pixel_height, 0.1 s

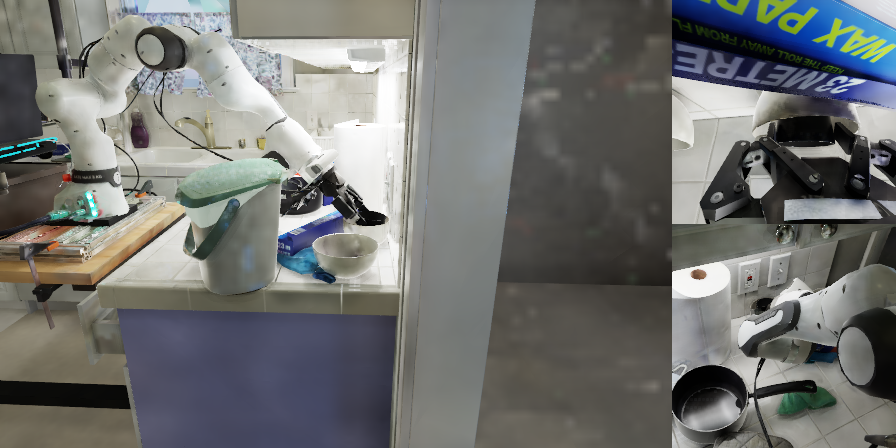R 81 341 1043, 69 71 -16, 23 0 97, 73. Camera 396, 0 32 95, 100 0 0

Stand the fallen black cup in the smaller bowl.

R366220056500500500466
